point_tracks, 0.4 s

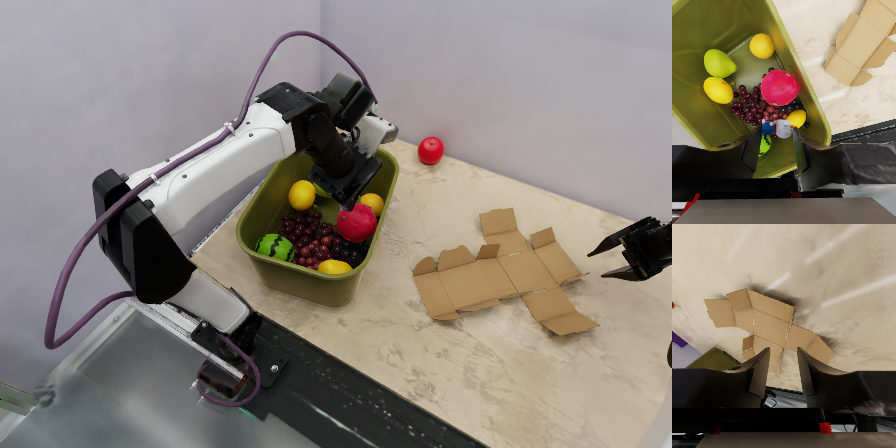R 550 79 749, -8 31 95, 41 88 -25, 44. L 13 -51 689, 34 26 90, 68 59 -43, 43. Camera 741, 1 -63 -78
0: (656.3, 248.3, 0.636)
1: (593.9, 248.6, 0.757)
2: (612.5, 276.8, 0.741)
10: (318.2, 172.4, 0.581)
11: (354.3, 206.5, 0.676)
12: (331.3, 188.1, 0.703)

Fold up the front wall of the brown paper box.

0: (656.6, 250.7, 0.654)
1: (593.0, 254.4, 0.773)
2: (610.3, 282.5, 0.754)
10: (296.2, 167.3, 0.605)
11: (335.8, 195.9, 0.701)
12: (315.5, 181.1, 0.725)
